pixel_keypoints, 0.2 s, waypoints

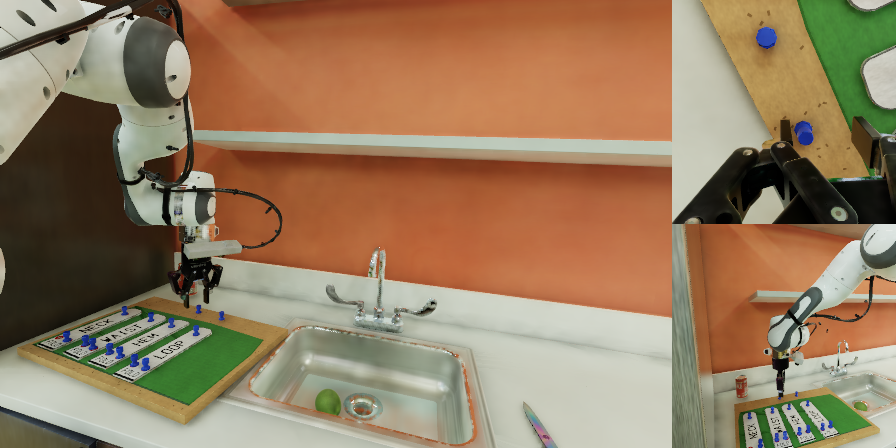R -375 210 884, -5 99 13, -69 6 -72, 46. Camera 532, 5 -99 -16

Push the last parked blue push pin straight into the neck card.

R364559514373618513353626521
